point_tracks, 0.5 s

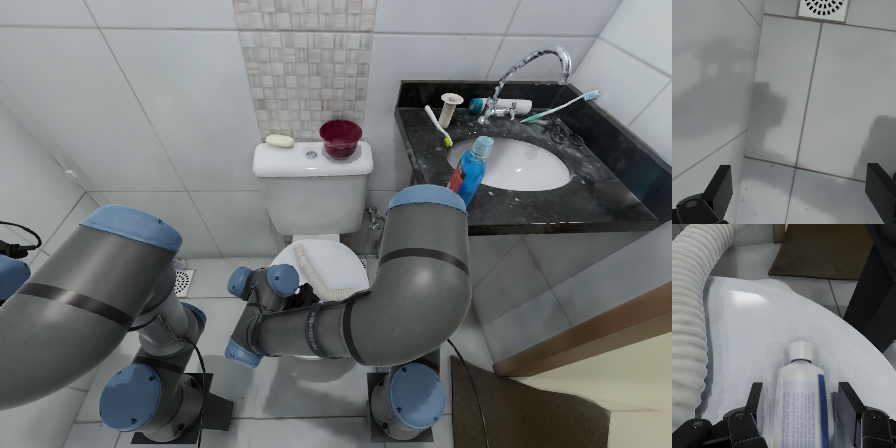R -43 305 859, 66 52 54, -12 78 -62, 52. L -797 211 726, -16 54 83, 97 -6 23, 88. Camera 1300, 2 -62 -78
0: (293.7, 307.4, 0.795)
1: (323.9, 310.0, 0.881)
2: (320.5, 333.0, 0.837)
10: (-3.7, 288.2, 0.627)
11: (59.8, 301.1, 0.739)
12: (10.1, 306.4, 0.714)

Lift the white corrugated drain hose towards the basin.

0: (312.9, 289.5, 0.765)
1: (339.7, 293.4, 0.863)
2: (334.1, 323.2, 0.804)
10: (60.6, 252.4, 0.693)
11: (98.7, 276.6, 0.797)
12: (55.5, 267.3, 0.772)
